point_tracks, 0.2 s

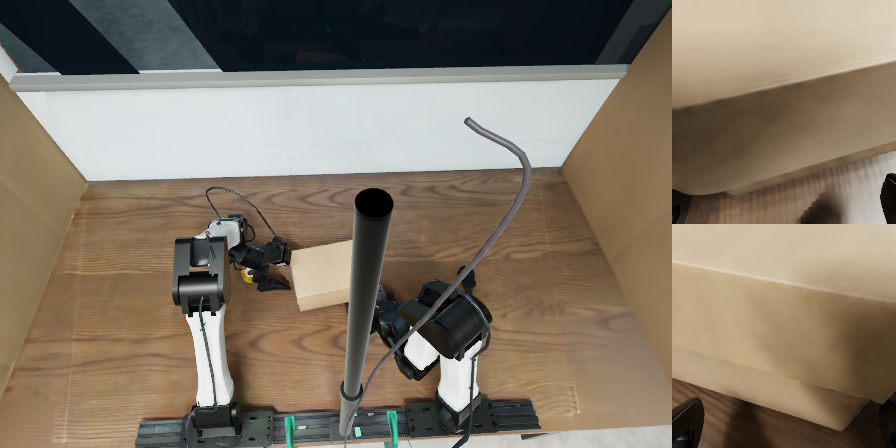R 68 202 1039, -44 -40 80, 87 -40 29, 87. L -130 136 1083, 79 40 46, -7 81 -58, 88. Camera 1008, 1 -56 -83
0: (386.3, 327.5, 0.943)
1: (344.2, 309.1, 1.024)
2: (378.5, 290.9, 1.054)
10: (250.3, 257.3, 1.027)
11: (286.1, 290.7, 1.052)
12: (291.6, 256.3, 1.114)

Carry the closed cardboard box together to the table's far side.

0: (386.3, 327.6, 0.943)
1: (344.2, 309.2, 1.024)
2: (378.6, 291.0, 1.055)
10: (250.4, 256.7, 1.027)
11: (286.5, 289.8, 1.052)
12: (291.8, 255.3, 1.113)
